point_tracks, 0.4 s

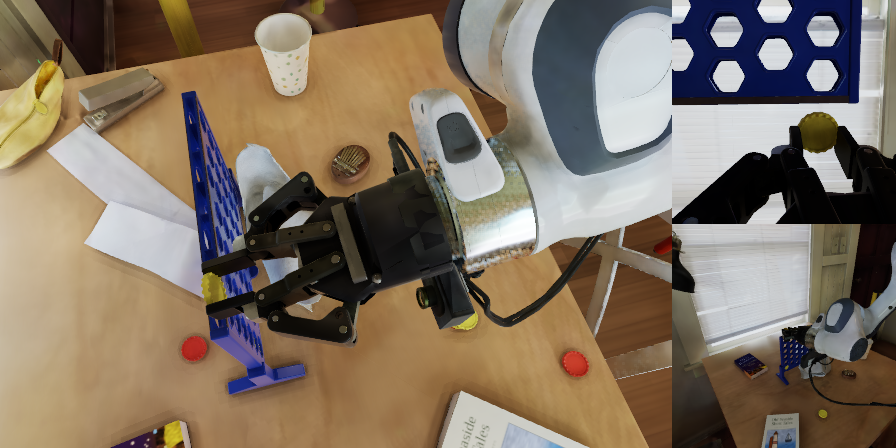R -84 48 326, -95 31 9, 24 87 -43, 30. Camera 587, -1 -44 -90
0: (376.4, 238.5, 0.316)
1: (219.0, 257.2, 0.337)
2: (227.8, 319.9, 0.315)

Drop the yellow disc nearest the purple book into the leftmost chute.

0: (370.4, 247.9, 0.315)
1: (214.4, 283.5, 0.328)
2: (217.8, 308.8, 0.320)
